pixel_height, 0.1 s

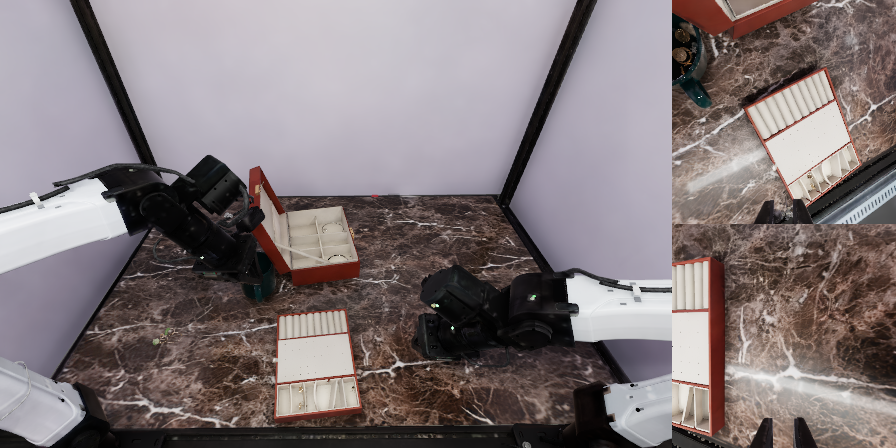R 153 554 316, -36 87 35, 93 34 12, 15. L -149 450 384, 40 90 18, 89 -34 -30, 12. Camera 652, 0 65 76, 100 0 0

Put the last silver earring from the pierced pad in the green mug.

R420343098500500500501 L246259218501487483495
